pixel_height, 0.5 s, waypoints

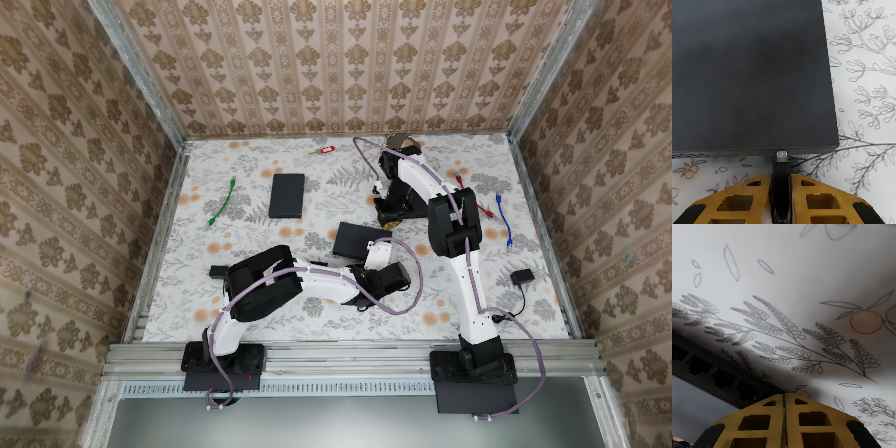R 121 950 543, -19 94 -27, 94 26 25, 0. L 82 953 412, 17 72 68, 97 1 -25, 8. Camera 975, -2 86 50, 100 3 0

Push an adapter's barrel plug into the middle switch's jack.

R386235023487499500500 L375257035508492494492
